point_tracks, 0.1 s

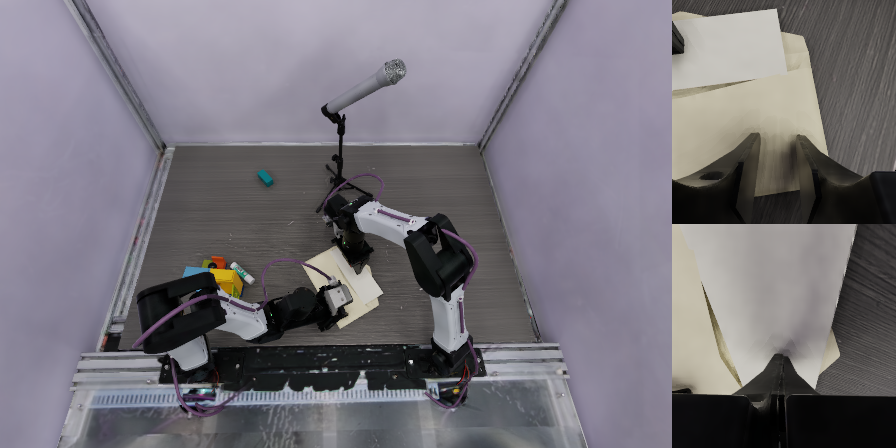R 59 129 1011, -5 54 84, 85 -41 31, 0. L 19 227 943, 82 -7 57, 38 80 -46, 30. Camera 951, 2 -51 -86
0: (360.9, 248.8, 0.910)
1: (353.6, 270.4, 1.007)
2: (359.4, 267.3, 1.014)
10: (304.0, 318.2, 0.875)
11: (346.6, 316.9, 0.931)
12: (339.3, 300.1, 0.954)

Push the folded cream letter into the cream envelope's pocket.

0: (369.9, 243.1, 0.907)
1: (364.1, 264.0, 1.008)
2: (369.9, 260.7, 1.013)
10: (301.9, 320.3, 0.881)
11: (342.8, 320.3, 0.944)
12: (335.7, 303.5, 0.967)
